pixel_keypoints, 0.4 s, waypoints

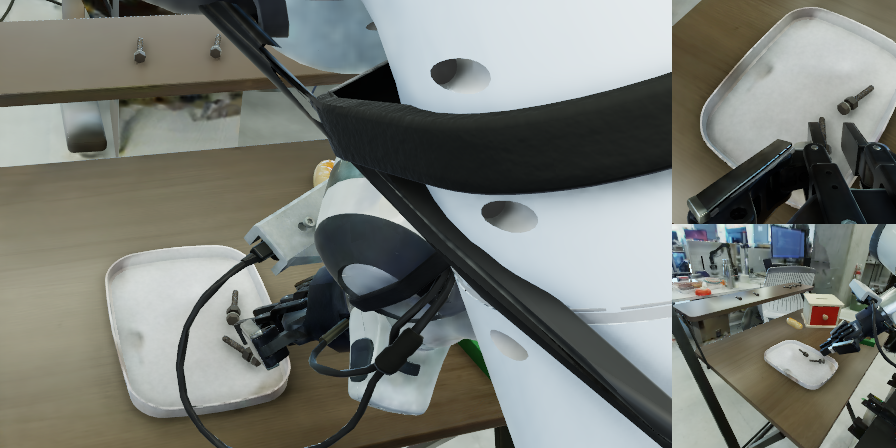R -70 89 883, -64 20 74, 62 -44 65, 22. Camera 690, 15 -76 -63

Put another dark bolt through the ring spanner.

R500653527403693526431662523
